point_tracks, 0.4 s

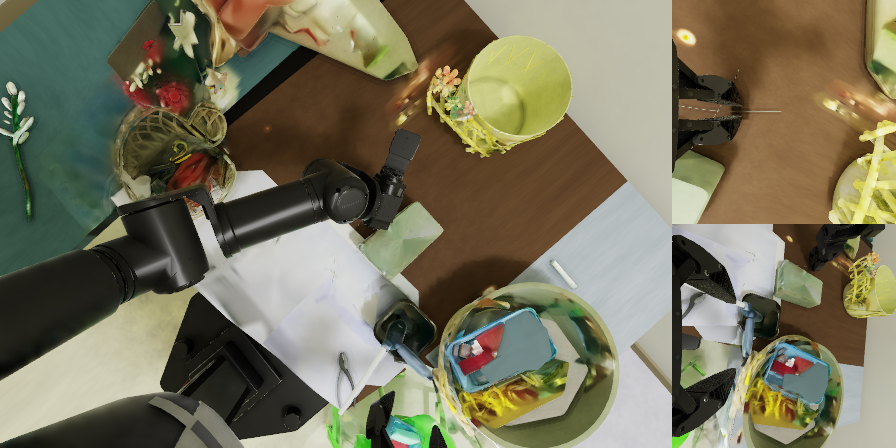R 142 328 621, 34 -40 85, 78 63 -2, 92. L 111 -98 835, 14 -25 96, 92 39 -3, 13. Camera 840, 0 -7 -100
0: (402.8, 473.0, 0.520)
1: (390.3, 385.7, 0.622)
2: (439.0, 425.2, 0.620)
10: (381.0, 191.5, 0.720)
11: (387.8, 186.2, 0.834)
12: (375.3, 181.0, 0.835)

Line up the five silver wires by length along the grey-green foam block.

10: (380.4, 191.3, 0.714)
11: (385.6, 185.9, 0.829)
12: (378.1, 182.3, 0.829)
